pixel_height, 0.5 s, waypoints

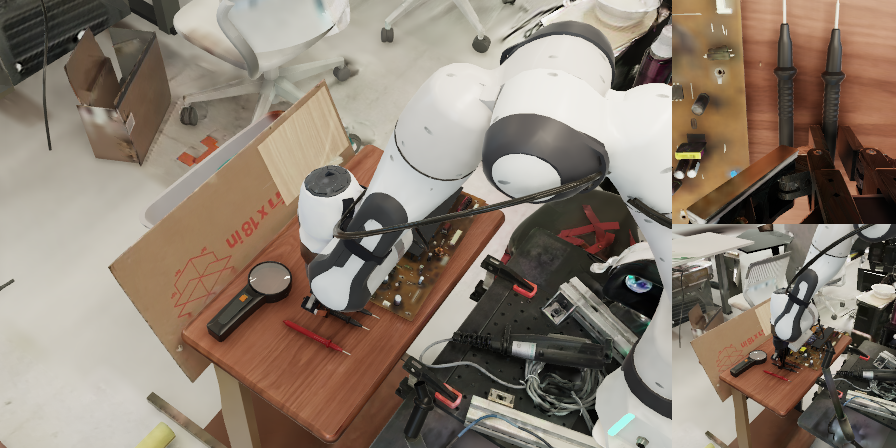R -15 1150 729, -1 100 0, -50 -1 -86, 17. Camera 1165, 0 78 63, 100 0 0

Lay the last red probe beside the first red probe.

R328302033500500500500
